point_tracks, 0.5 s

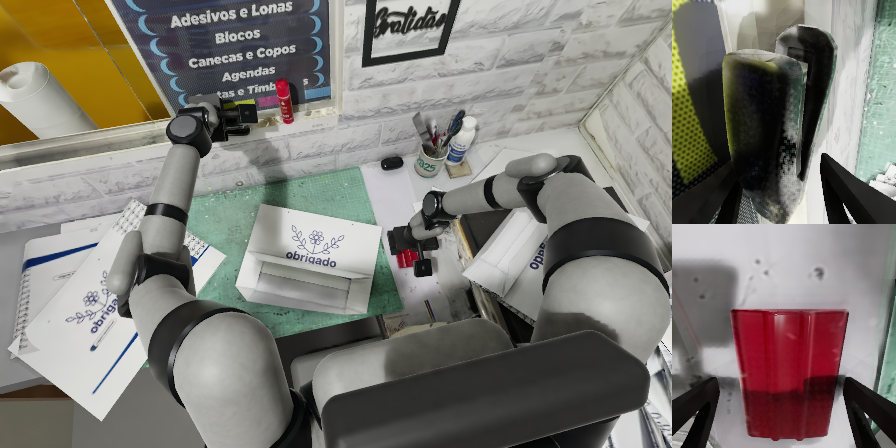R 204 70 1006, 0 43 90, -99 12 -6, 80. L -290 -237 872, -8 -8 99, 12 99 9, 48. Camera 953, 0 -43 -90
0: (417.0, 231.3, 0.898)
1: (425.7, 246.7, 1.009)
2: (390.9, 251.1, 1.003)
10: (202.8, 115.6, 0.752)
11: (219.1, 140.7, 0.875)
12: (214.8, 112.6, 0.869)

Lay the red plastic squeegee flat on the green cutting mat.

0: (416.5, 231.9, 0.901)
1: (424.8, 247.2, 1.012)
2: (390.2, 251.2, 1.006)
10: (202.6, 115.8, 0.753)
11: (219.1, 141.0, 0.875)
12: (214.8, 112.5, 0.869)
